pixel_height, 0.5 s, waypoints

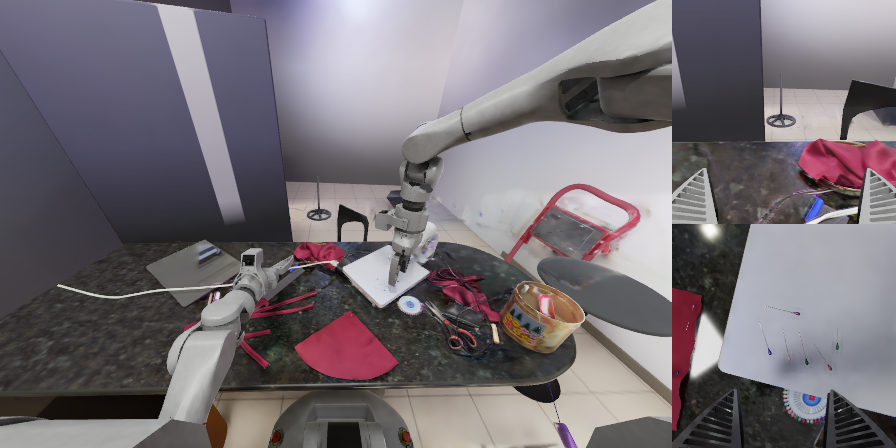R 199 469 483, 0 100 -1, 65 0 76, 69. L -219 478 572, 1 30 95, 100 -1 -1, 119. Base. Camera 614, 0 50 86, 100 0 0

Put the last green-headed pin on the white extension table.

done
